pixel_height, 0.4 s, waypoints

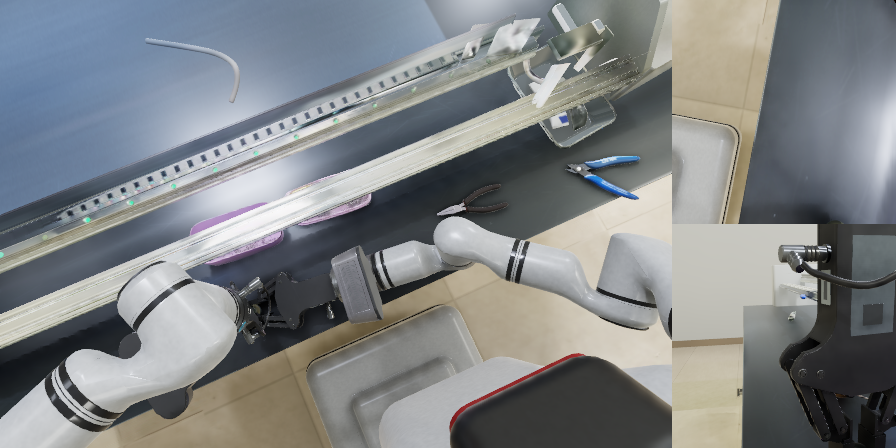R -125 701 1, -92 29 -27, -28 1 96, 20. L -133 672 -2, 0 100 0, -56 0 83, 14. Camera 716, 0 98 20, 100 0 0

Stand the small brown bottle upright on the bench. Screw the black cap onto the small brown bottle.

R258310015500500500488 L249312044500507500496
